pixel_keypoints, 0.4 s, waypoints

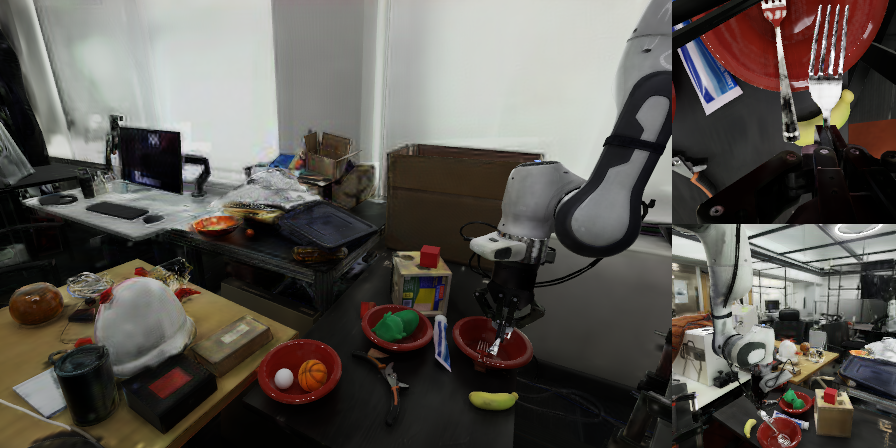R 336 225 684, -6 96 26, 81 20 -56, 5. Camera 586, 0 -94 -35

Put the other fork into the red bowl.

R666595634652669599661673609
